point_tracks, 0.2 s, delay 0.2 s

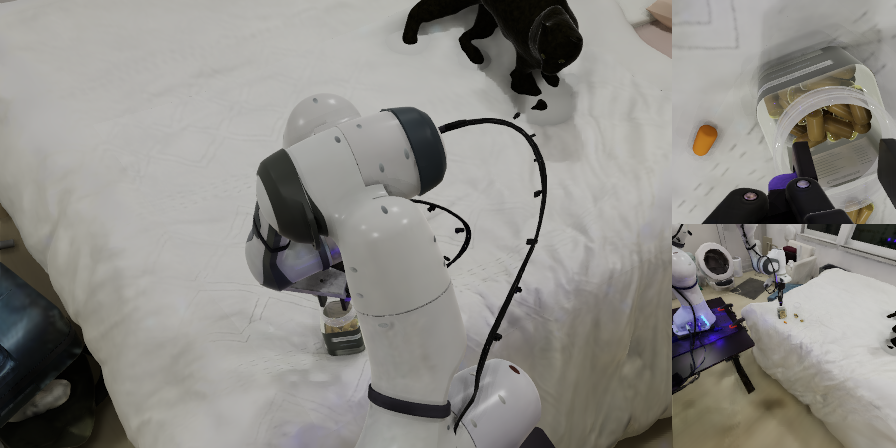R -3 133 1825, 17 66 73, -94 -11 32, 36. Camera 1454, 0 -74 -68
0: (322.2, 256.6, 1.737)
1: (349.7, 302.8, 1.816)
2: (319.5, 298.6, 1.834)

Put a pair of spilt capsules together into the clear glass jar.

0: (330.0, 227.9, 1.730)
1: (356.2, 275.1, 1.811)
2: (325.1, 272.5, 1.825)
